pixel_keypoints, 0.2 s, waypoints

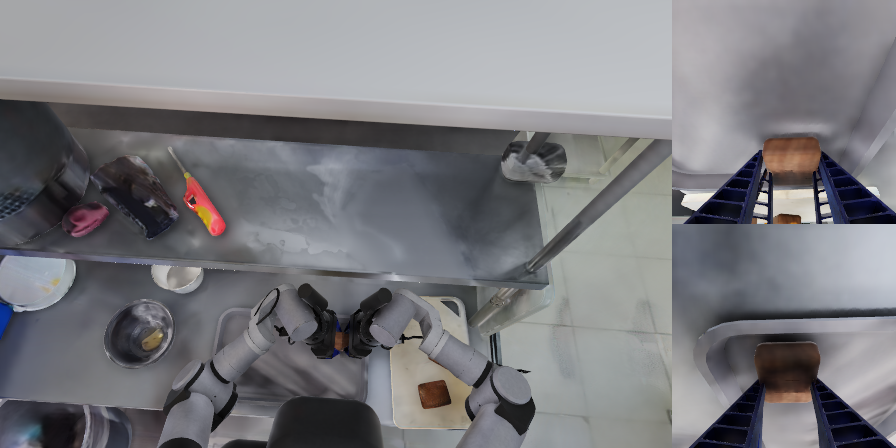R 27 321 1206, -31 43 85, -6 88 -47, 43. L 5 322 1208, 32 47 82, 9 -88 47, 55. Camera 1237, 2 -47 -88

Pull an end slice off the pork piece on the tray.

R525660500510660498509690502 L487657500503657499501694502
